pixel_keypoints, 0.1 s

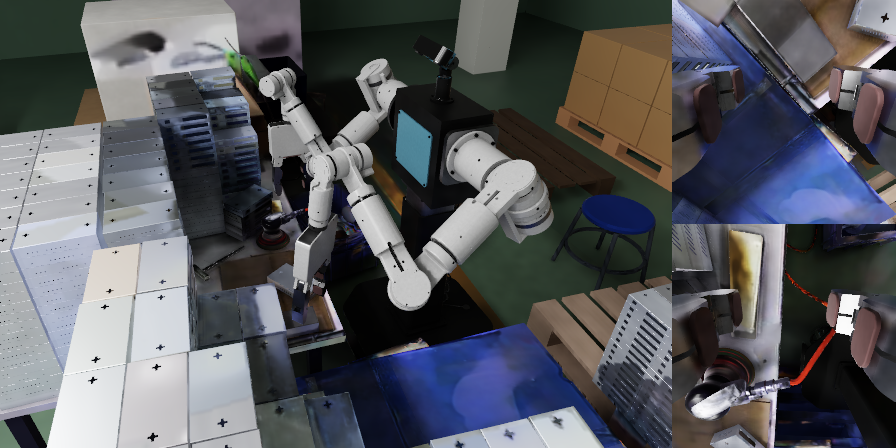R -173 -138 1997, -1 83 56, 95 -17 27, 101. L -74 224 1402, -11 78 61, 46 -51 73, 102. Camera 1228, 0 -83 -56

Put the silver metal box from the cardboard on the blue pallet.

R455409500442453500471446500 L472558570478584565454618572
